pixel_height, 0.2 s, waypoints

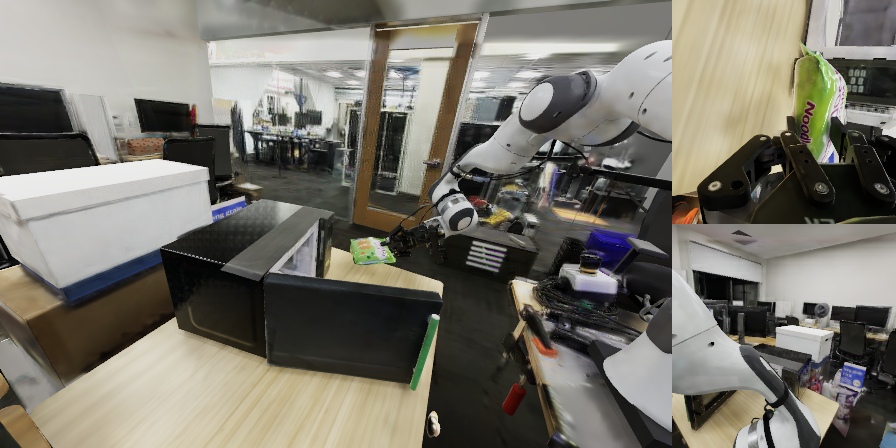R 224 438 809, -90 44 -9, -44 -90 -3, 38. Camera 561, 3 40 92, 100 -8 0

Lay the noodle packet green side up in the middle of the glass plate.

R385249123500500500462
